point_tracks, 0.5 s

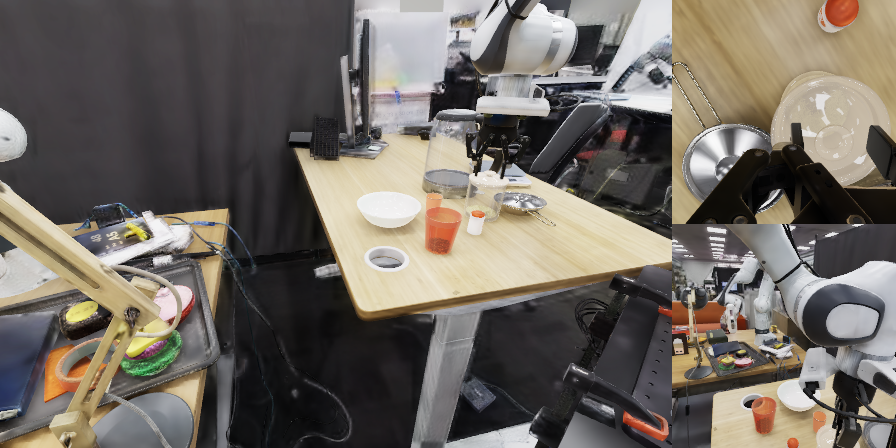R 377 -124 800, -3 92 40, -93 -17 34, 54. Camera 391, -1 -88 -48
0: (500.2, 122.9, 0.752)
1: (505.6, 175.5, 0.787)
2: (473.2, 171.8, 0.812)

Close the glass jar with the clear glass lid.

0: (506.4, 94.8, 0.729)
1: (511.7, 150.3, 0.763)
2: (478.2, 147.4, 0.788)
